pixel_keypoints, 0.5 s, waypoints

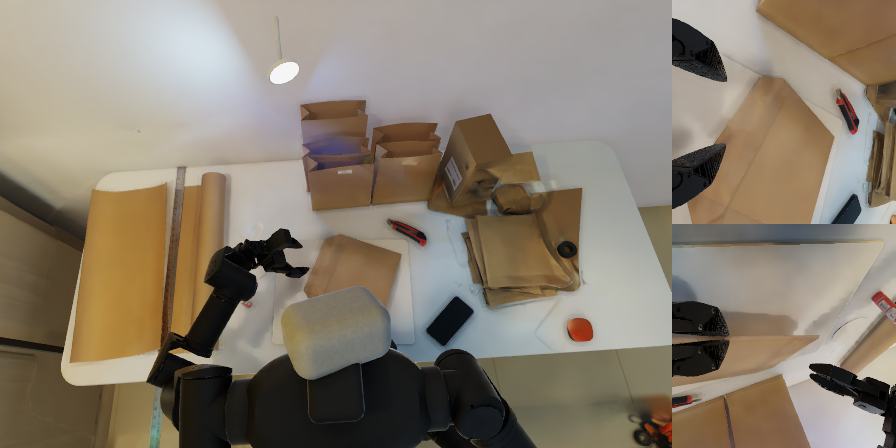R 75 292 1226, -40 -54 74, 21 -84 -50, 2. L -101 111 1290, 65 10 76, 32 87 -38, 73. Camera 1317, -2 -39 -92

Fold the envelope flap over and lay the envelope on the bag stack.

R545690492526642484527638486 L436539484468565483458518489
